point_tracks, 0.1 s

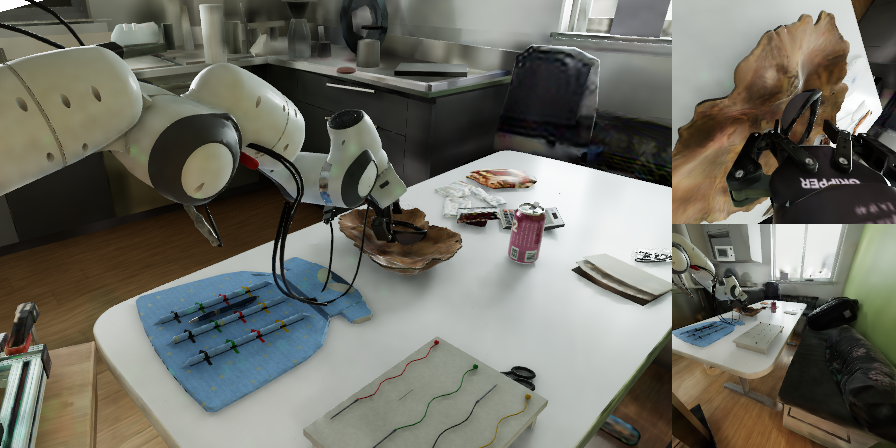R 136 6 1193, 34 58 74, 25 -81 53, 78. Camera 572, 0 -90 -44
0: (380.3, 194.1, 1.105)
1: (390.5, 244.1, 1.168)
2: (398.6, 209.5, 1.219)

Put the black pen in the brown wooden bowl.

0: (374.6, 180.6, 1.072)
1: (385.3, 233.0, 1.134)
2: (393.8, 198.3, 1.186)
